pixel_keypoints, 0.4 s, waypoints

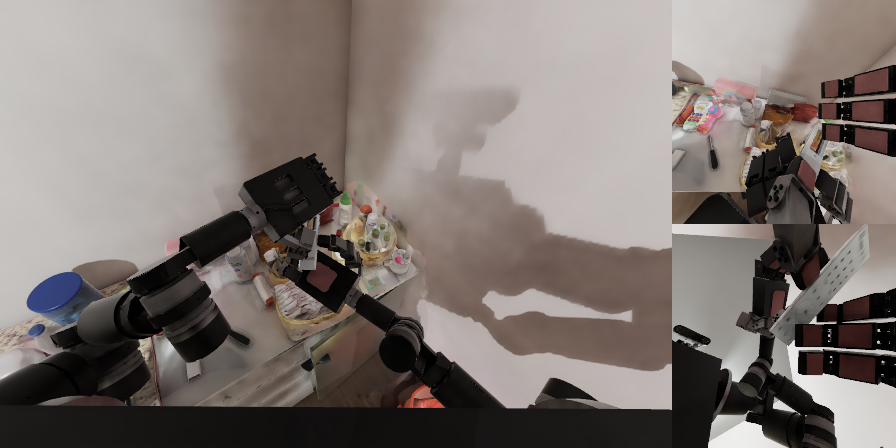R -67 41 628, -12 -99 4, -98 12 -16, 14, tips -24 91 163, -23 132 160, -38 118 105, -36 140 83. L -79 0 610, 59 51 63, 5 75 -66, 59, tips -24 -98 158, -19 -159 171, -29 -180 146, -28 -199 119. Base. Camera 862, 1 -68 -73

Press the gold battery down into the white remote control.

R477605500477525499466528501t501500500i500500500m500500500r500499499 L425455502465521506467484499t501500500i499500500m500500500r500500500 B500500500
